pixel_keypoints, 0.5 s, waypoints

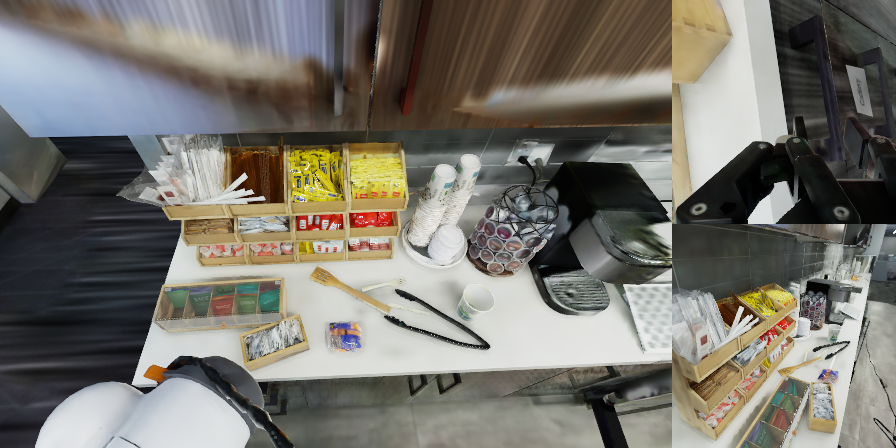R -342 484 813, 38 -3 92, -12 99 8, 34. Camera 943, 1 -61 -79

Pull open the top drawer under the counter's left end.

R346820594379760581380782583
